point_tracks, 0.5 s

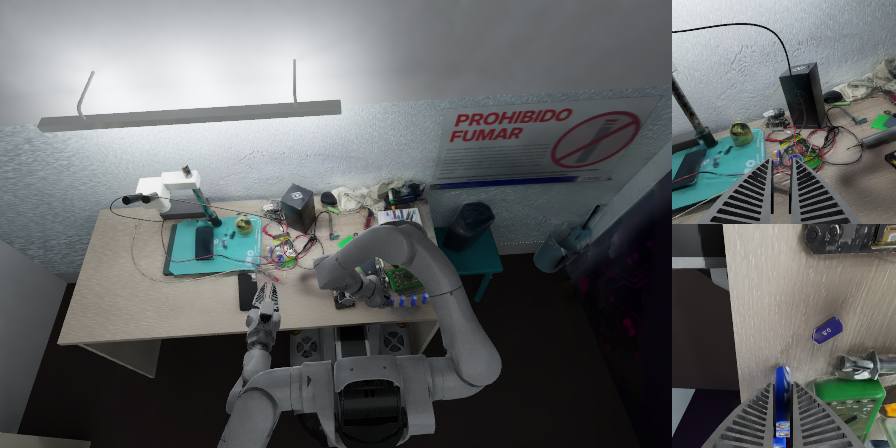R 190 275 1374, 54 37 75, -16 -84 52, 16. L -222 208 1274, -3 -59 81, 97 19 18, 18. Camera 1367, -2 -53 -85
0: (373.4, 293.2, 1.284)
1: (390.4, 305.8, 1.365)
2: (388.1, 296.3, 1.384)
10: (264.5, 315.1, 1.177)
11: (274.6, 287.8, 1.277)
12: (263.3, 285.9, 1.270)

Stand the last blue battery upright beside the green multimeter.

0: (373.0, 294.6, 1.291)
1: (390.4, 308.8, 1.369)
2: (387.2, 295.8, 1.395)
10: (264.4, 315.1, 1.177)
11: (274.6, 287.8, 1.277)
12: (263.1, 285.9, 1.270)
